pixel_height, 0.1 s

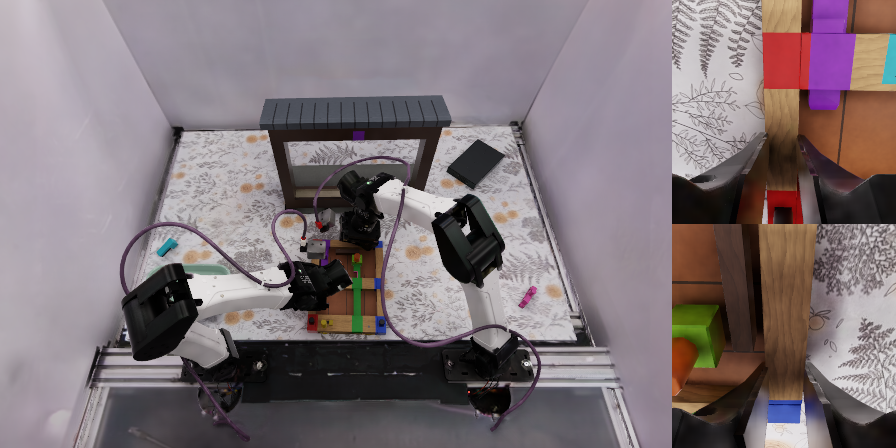R 59 925 492, -24 97 -2, 2 3 100, 22. L -79 916 335, -1 87 49, 100 2 -2, 20. Camera 949, -2 86 51, 100 2 0

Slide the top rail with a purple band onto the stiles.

R366252019492497498478 L310302023496499504480
